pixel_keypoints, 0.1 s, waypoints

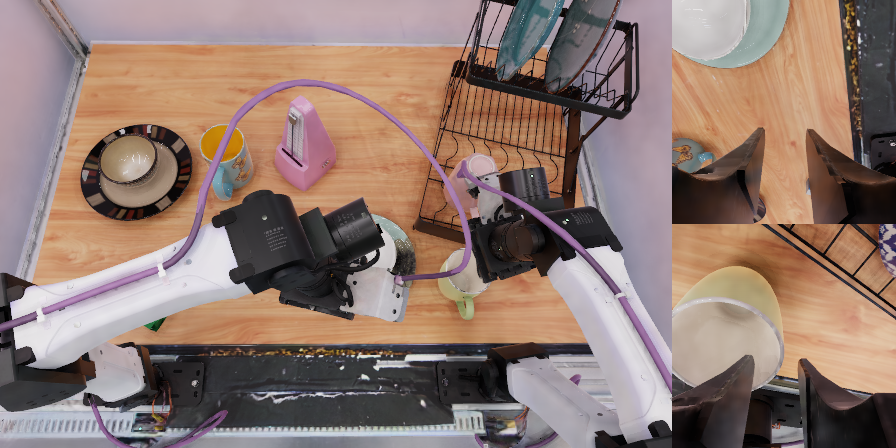R 263 72 739, -5 11 99, 95 -30 8, 31. L -33 88 633, 24 34 91, -25 93 -28, 30. Camera 819, 2 -37 -93

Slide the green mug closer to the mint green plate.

R682564532637567528662555527 L449558501474613501482567500
